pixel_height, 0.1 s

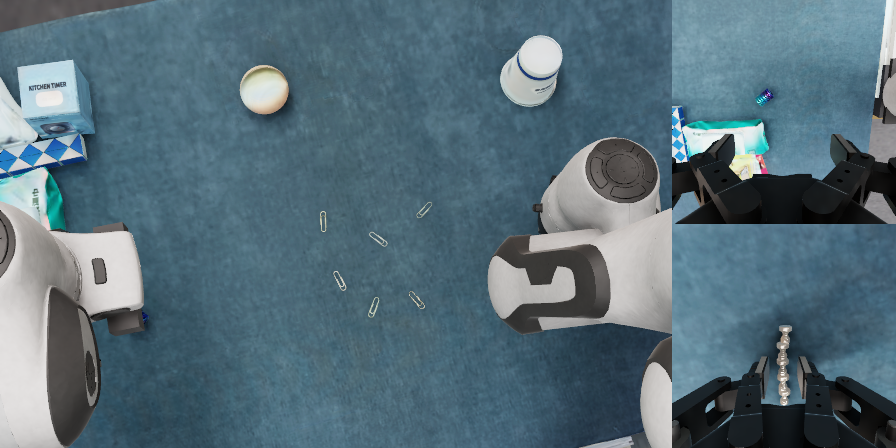R 275 1225 259, 0 100 0, -4 0 -100, 27. L -248 947 122, -1 100 -1, 21 -1 -98, 85. Camera 1248, 0 97 22, 100 0 0

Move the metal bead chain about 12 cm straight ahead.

R549241023500500500473
